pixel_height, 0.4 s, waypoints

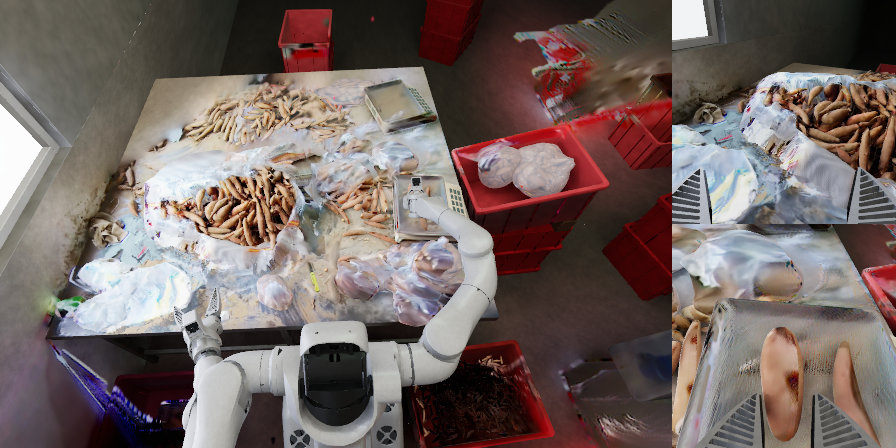R 314 1227 966, 15 73 67, 99 -14 -8, 42. L -469 1039 424, -44 37 82, 88 0 47, 119. Camera 1364, -2 83 56, 100 3 0

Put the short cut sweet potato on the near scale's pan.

R415195183498475493501 L197300325500500500500
